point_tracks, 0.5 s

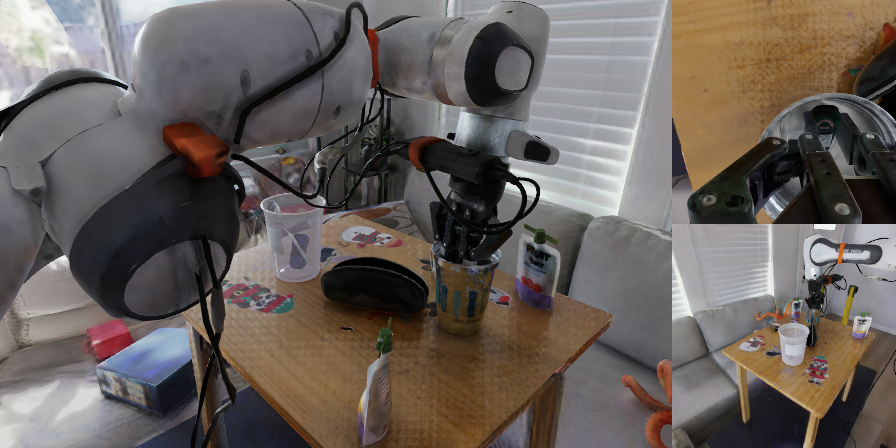R 171 66 657, -16 95 27, -50 -32 80, 22. Camera 411, -2 -93 -38
0: (475.0, 189.1, 0.624)
1: (465.1, 275.6, 0.640)
2: (444.4, 264.0, 0.674)

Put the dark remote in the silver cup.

0: (477.3, 190.5, 0.627)
1: (470.6, 278.6, 0.637)
2: (443.3, 263.2, 0.682)
